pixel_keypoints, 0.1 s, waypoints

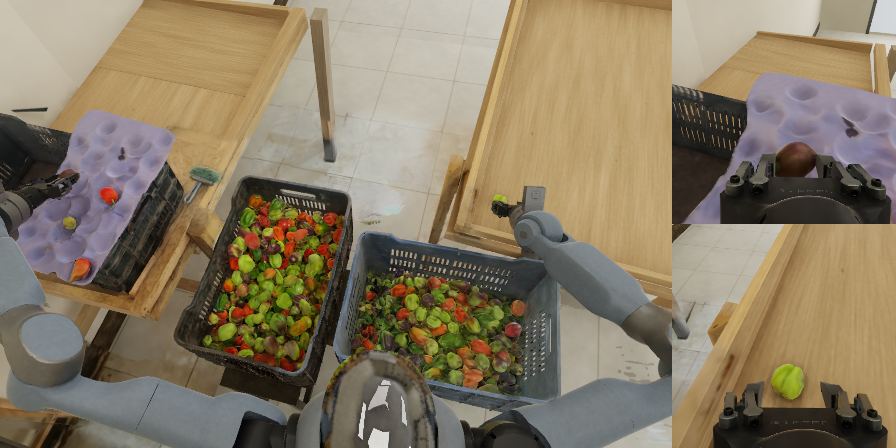R 492 -62 1226, 14 -27 95, 99 7 -13, 59. L -674 -121 1071, 6 -46 89, 100 -2 -8, 41. Camera 1161, -8 -47 -88

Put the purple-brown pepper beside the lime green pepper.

R680483500653467500684469499 L215447505256420504236421504
